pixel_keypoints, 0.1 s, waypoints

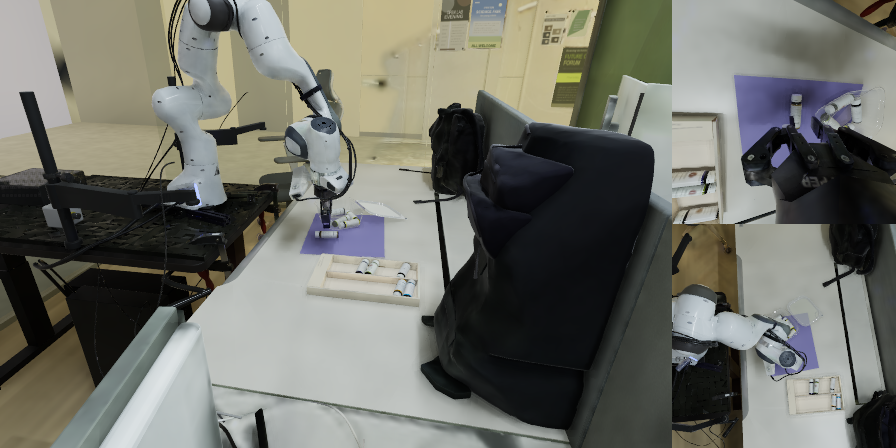R -29 -9 1252, 1 74 67, 4 -67 74, 31. Camera 570, 0 -91 -41

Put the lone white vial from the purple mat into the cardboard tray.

R492462510492515507493496512
